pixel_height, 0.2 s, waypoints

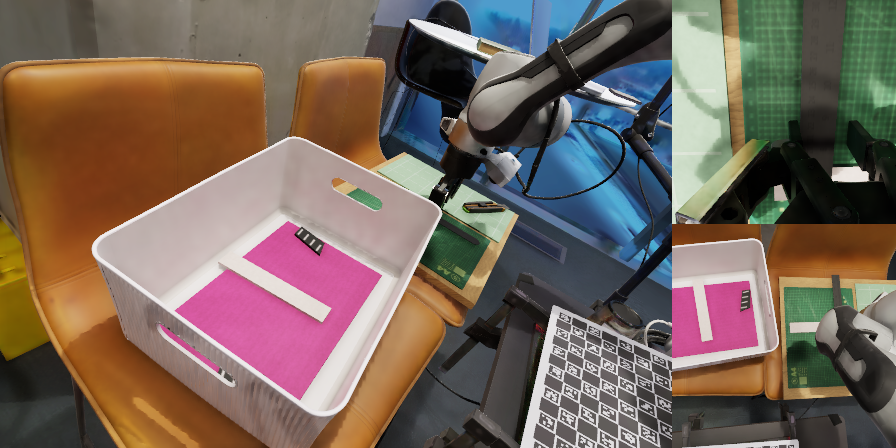R 340 403 642, 0 100 -4, -58 -4 -82, 41. Camera 440, 17 60 79, 96 -27 0

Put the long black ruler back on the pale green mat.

R430214034502500501460
